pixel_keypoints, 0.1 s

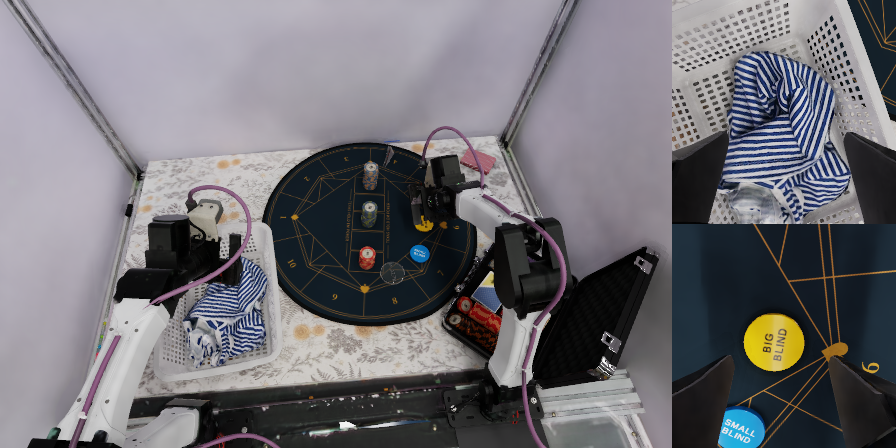R 247 -21 1053, -7 0 100, 99 -14 7, 73. L -247 82 840, 18 -20 96, 98 13 -15, 88. Camera 930, -2 -54 -84

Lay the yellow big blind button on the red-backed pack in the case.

R605484501574488501605481501 L355586500410563499360552500
